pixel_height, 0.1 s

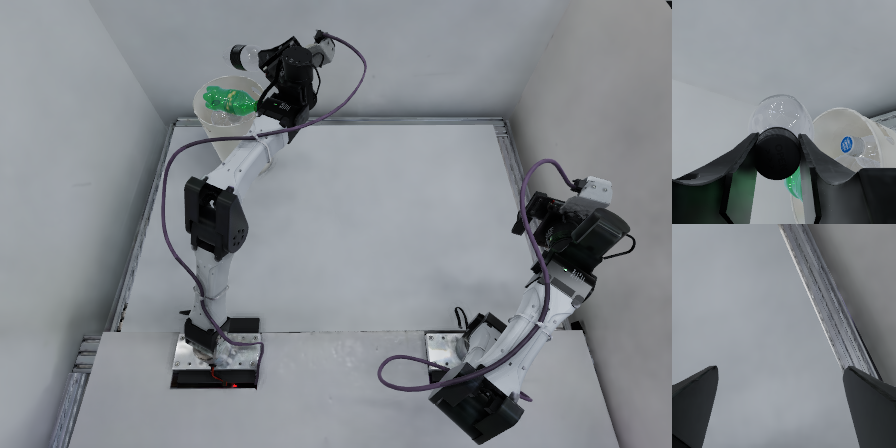R 447 693 392, 26 39 88, 95 5 -30, 88. L -158 571 755, -33 5 94, 48 87 13, 29. Camera 956, 0 88 48, 100 0 0

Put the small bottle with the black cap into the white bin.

R544219263500500500501 L255048404512479498471
